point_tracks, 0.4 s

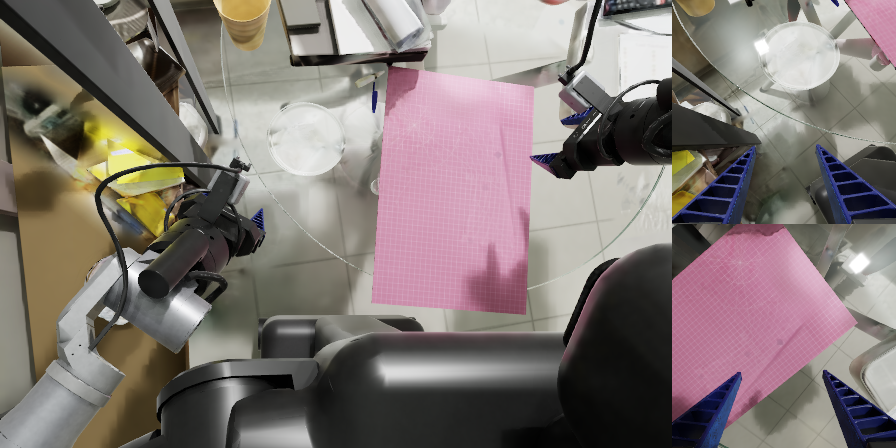R 353 -140 797, -37 -15 92, 67 -73 16, 84. L -152 -34 791, 23 -46 86, 88 48 2, 61. Camera 880, 13 -9 -99
0: (616.3, 137.8, 0.687)
1: (531.3, 161.4, 0.789)
2: (569.3, 117.2, 0.805)
10: (209.5, 238.3, 0.687)
11: (264.8, 214.9, 0.791)
12: (221.1, 190.9, 0.790)

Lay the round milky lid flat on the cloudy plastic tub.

0: (616.4, 137.9, 0.687)
1: (531.2, 161.8, 0.789)
2: (569.5, 117.0, 0.805)
10: (252.3, 181.0, 0.734)
11: (301.9, 164.4, 0.831)
12: (274.0, 141.0, 0.829)
